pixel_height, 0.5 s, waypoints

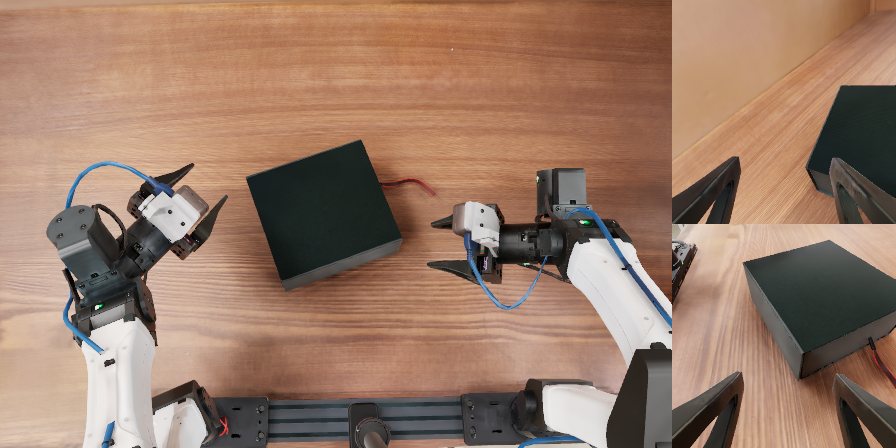R 160 813 217, -87 47 12, 14 1 99, 59. L -174 739 280, 58 23 78, 71 34 -62, 60. Camera 935, 1 96 29, 100 -1 0

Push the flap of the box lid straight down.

done
